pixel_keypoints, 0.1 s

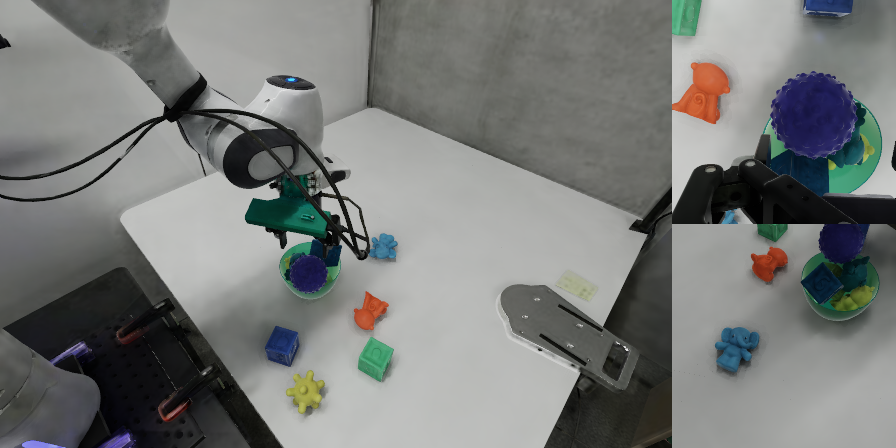R -65 56 690, -1 74 67, -96 -19 19, 88. Camera 706, 1 -73 -68

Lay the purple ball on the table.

R472489535497560533452545530
